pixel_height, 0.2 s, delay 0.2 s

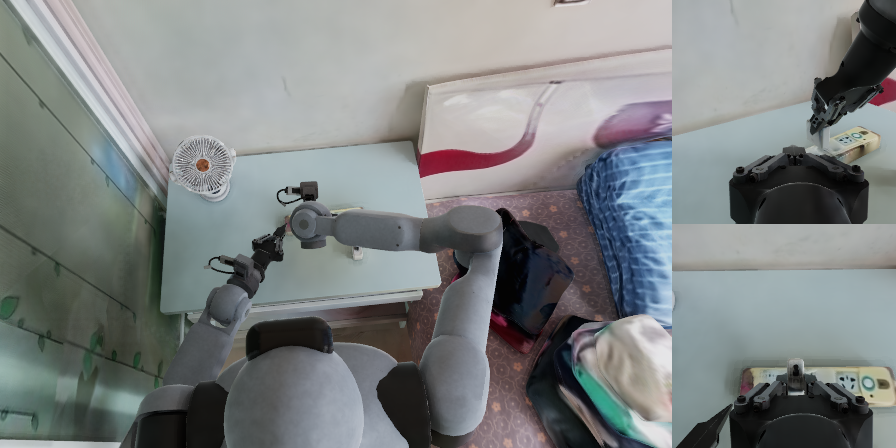R -92 1187 609, -5 85 52, 99 -1 10, 19. L -162 1172 561, 39 32 86, 91 0 -42, 0. Camera 1268, -2 90 43, 100 2 0

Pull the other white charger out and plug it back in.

R311211072500500500481 L286226096
